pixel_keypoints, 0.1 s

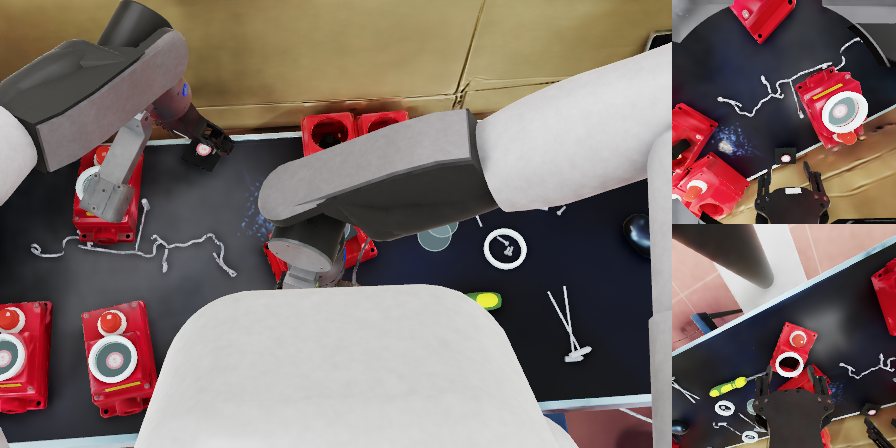R -21 100 971, 1 38 92, -93 -33 14, 65. L -177 -110 1067, 8 21 97, -90 -41 17, 61. Camera 991, 0 -39 -92

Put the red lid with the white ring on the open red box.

R479583508518651507447612508 L337324500337355500388390500
